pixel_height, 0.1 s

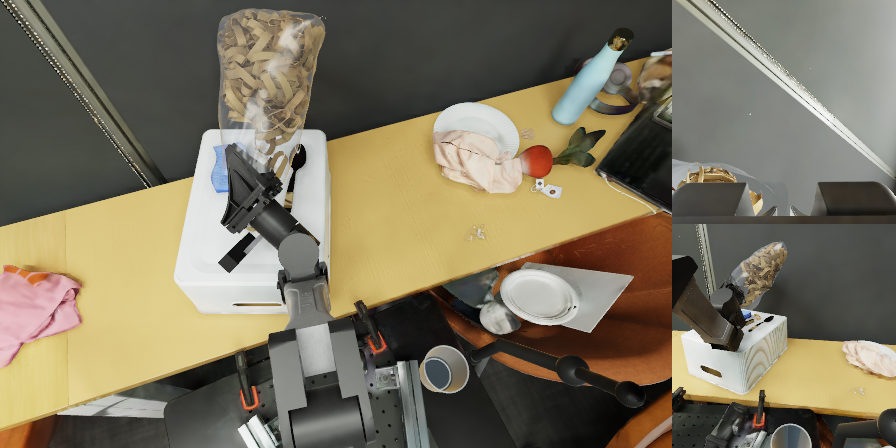R -153 477 366, -72 -42 56, -19 -65 -73, 10. Camera 827, 0 89 45, 100 0 0

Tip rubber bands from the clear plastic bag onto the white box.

R230153358507494493490
